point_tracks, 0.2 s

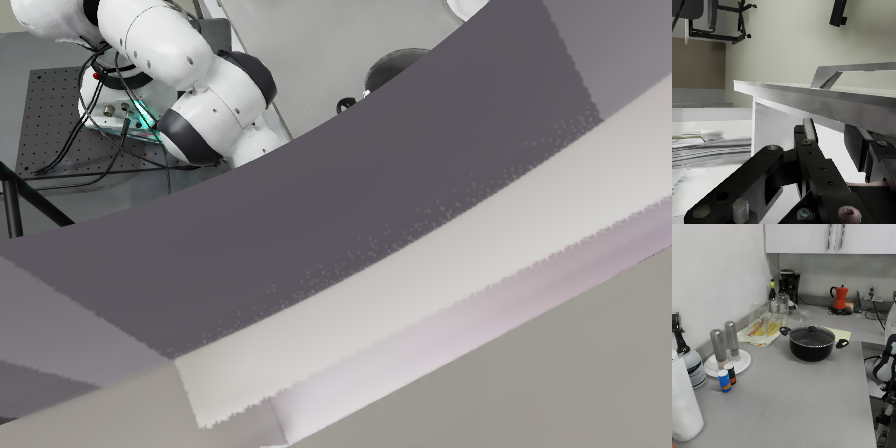R -349 91 1399, -90 33 28, 35 15 93, 27. Camera 1100, 0 -38 -92
0: (242.9, 243.6, 1.365)
1: (199.4, 257.5, 1.377)
2: (209.6, 259.0, 1.421)

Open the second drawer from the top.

0: (240.6, 235.7, 1.369)
1: (196.3, 245.8, 1.382)
2: (206.6, 247.4, 1.426)
